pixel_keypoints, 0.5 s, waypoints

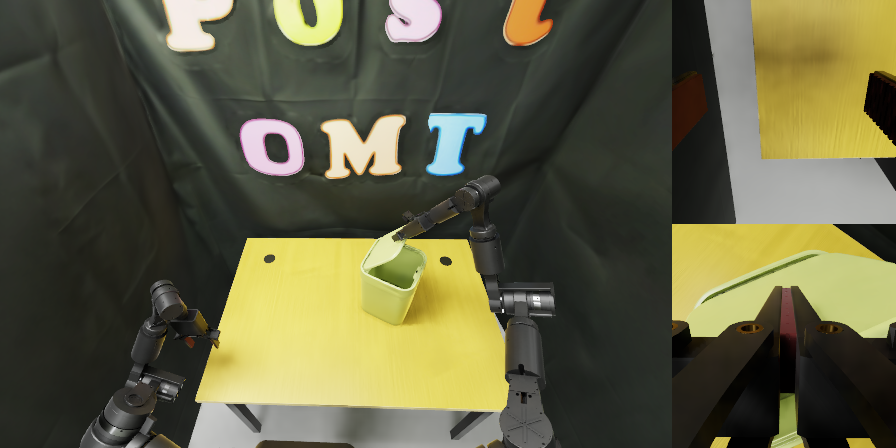R 210 47 1064, -30 30 91, 80 -43 41, 0. L -477 445 1112, 5 72 69, 100 -1 -6, 86. Camera 1216, -3 -71 -71

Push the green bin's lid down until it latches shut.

R583512507564531505568527505 L360657501386681500358681501
